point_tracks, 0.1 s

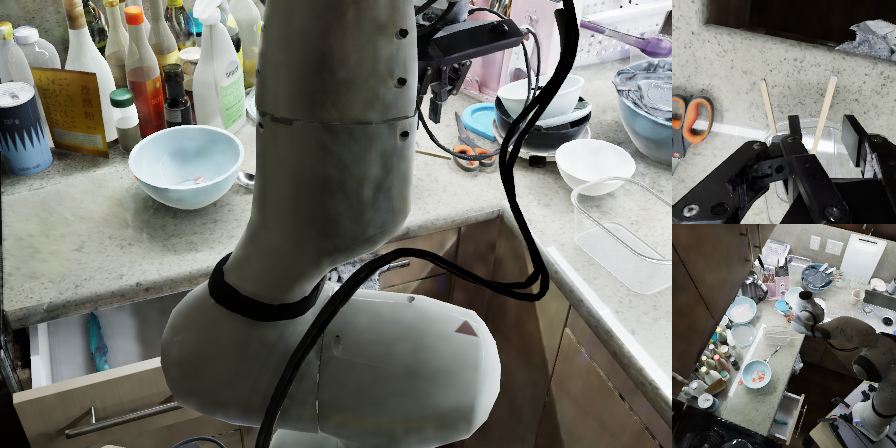R 133 -160 1172, -2 76 65, -87 31 -39, 36. Camera 784, 0 -78 -63
0: (431.9, 45.6, 1.094)
1: (439.1, 113.2, 1.183)
2: (408.8, 122.7, 1.161)

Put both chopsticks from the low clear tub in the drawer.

0: (435.0, 44.2, 1.099)
1: (443.0, 112.0, 1.187)
2: (413.6, 122.1, 1.164)
